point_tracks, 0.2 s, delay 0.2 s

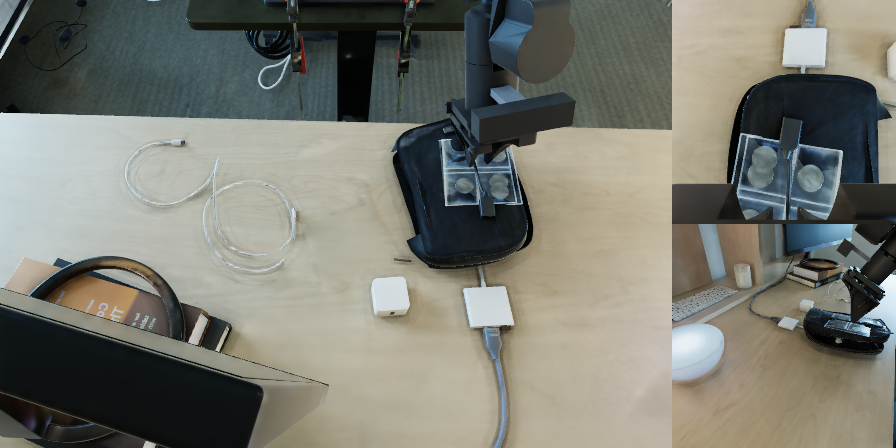R 195 -93 590, 18 80 58, -98 18 6, 21. Camera 565, 0 -46 -89
0: (478.9, 68.5, 0.521)
1: (492.7, 153.6, 0.589)
2: (463.0, 159.1, 0.592)

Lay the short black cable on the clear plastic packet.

0: (468.0, -38.0, 0.465)
1: (486.1, 71.7, 0.531)
2: (439.7, 78.2, 0.531)
